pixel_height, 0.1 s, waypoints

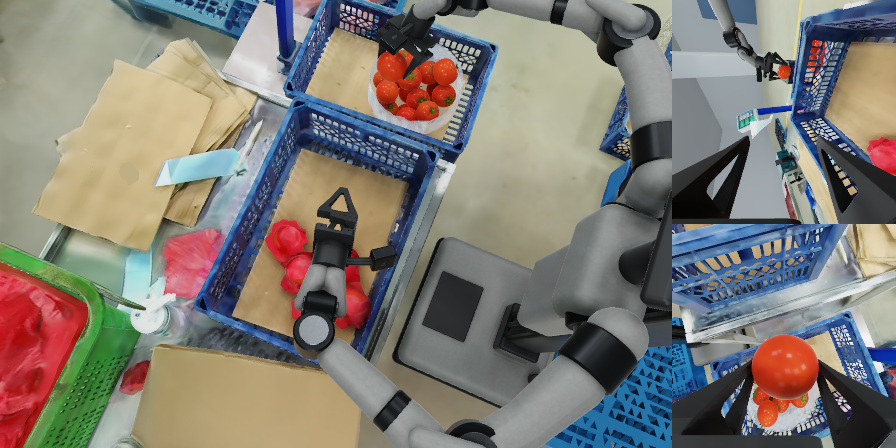R 128 1080 648, -38 84 -38, -74 -3 67, 71. L 7 929 270, 17 36 92, -7 93 -35, 82. Camera 1448, 0 97 25, 100 0 0

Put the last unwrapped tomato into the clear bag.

R400049311534521487497 L341208521499501501502
